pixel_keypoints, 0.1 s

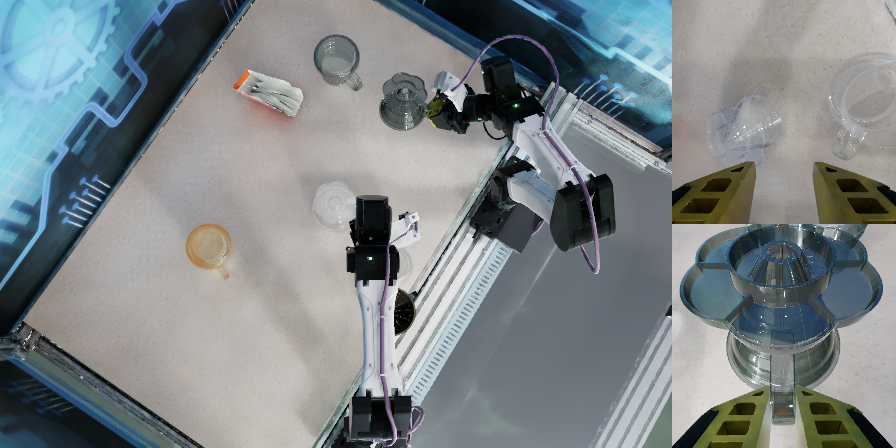R 211 -250 1342, -77 -7 63, 33 -89 31, 13. L 69 20 1234, 4 -18 98, 36 92 15, 37. Camera 1394, 1 -15 -99

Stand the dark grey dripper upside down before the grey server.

R642331525593335523595324518 L534532510545550505533509515
